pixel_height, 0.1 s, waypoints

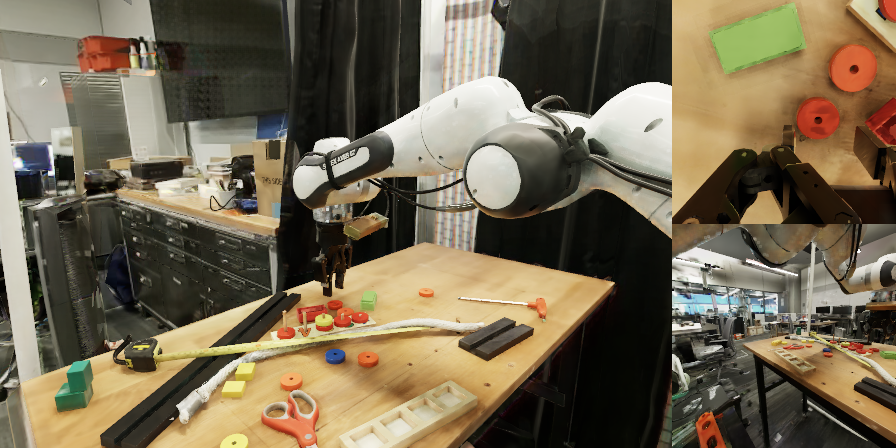R -17 360 885, 0 100 1, -52 0 -85, 45. Camera 407, -1 22 97, 100 3 0

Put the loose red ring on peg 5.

R334293036500499499501
